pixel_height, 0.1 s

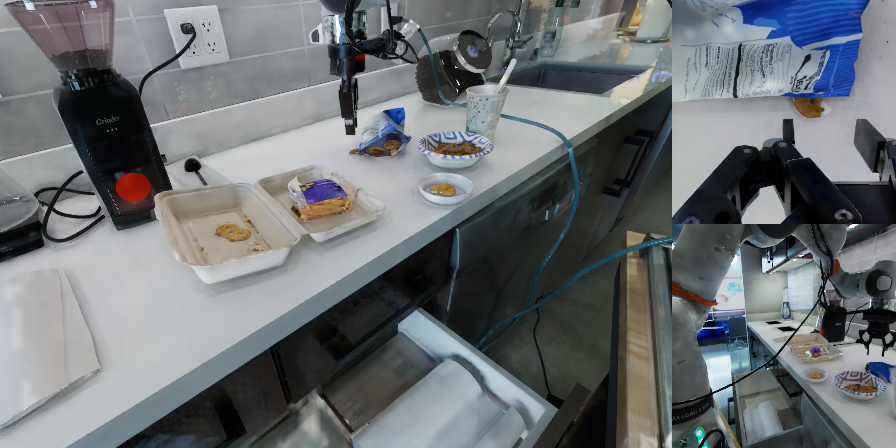R 16 237 746, 1 100 -1, -14 -1 -99, 45. Camera 301, -4 56 83, 100 8 0

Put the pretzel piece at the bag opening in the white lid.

R351142028502502502501
